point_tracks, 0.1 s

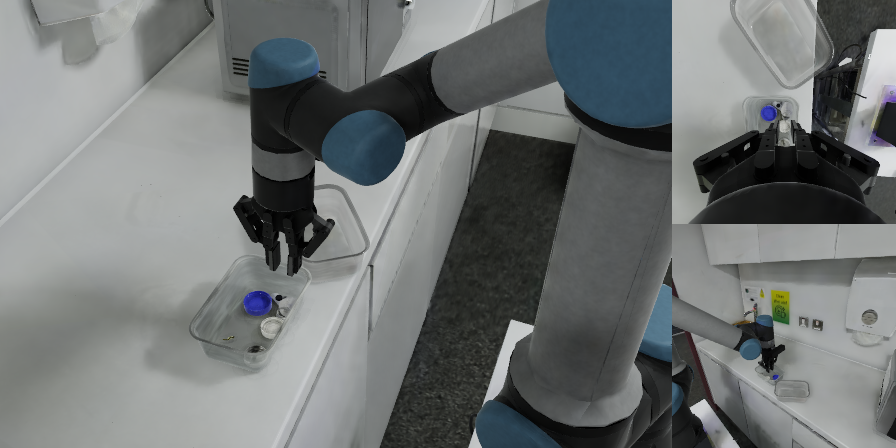R -69 46 1015, -4 77 64, 93 26 -25, 19. Camera 786, 0 -77 -64
0: (283.6, 186.2, 0.938)
1: (270.2, 254.8, 1.020)
2: (297.6, 262.9, 1.010)

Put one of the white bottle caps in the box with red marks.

0: (247.5, 201.7, 0.914)
1: (243.9, 273.0, 0.995)
2: (271.4, 279.7, 0.984)
